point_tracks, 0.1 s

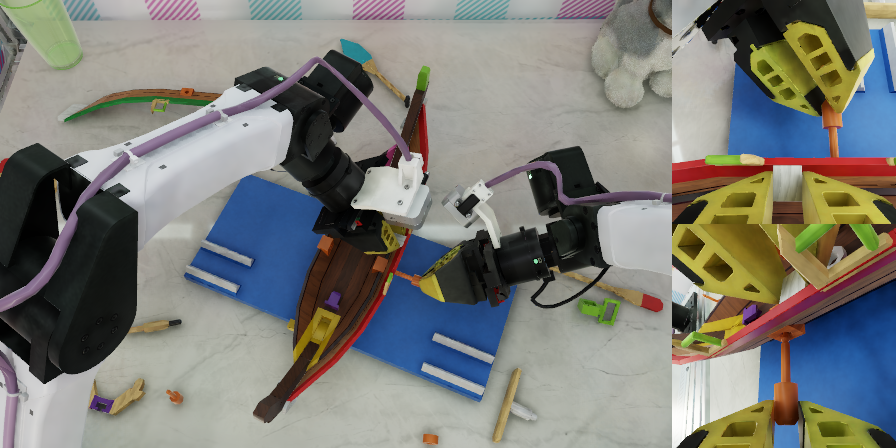R 113 69 690, -88 29 37, 30 -25 92, 11. L 68 14 691, 64 57 52, -40 82 -42, 14. Camera 714, -2 -46 -89
0: (532.1, 255.1, 0.646)
1: (428.5, 286.6, 0.676)
2: (432.5, 277.7, 0.704)
10: (328.4, 174.0, 0.629)
11: (387.9, 247.9, 0.684)
12: (398.0, 224.6, 0.698)

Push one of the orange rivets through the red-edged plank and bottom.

0: (530.0, 253.4, 0.647)
1: (427.4, 283.2, 0.682)
2: (430.1, 277.6, 0.700)
10: (328.3, 174.1, 0.629)
11: (390.0, 243.1, 0.687)
12: (396.0, 229.2, 0.695)
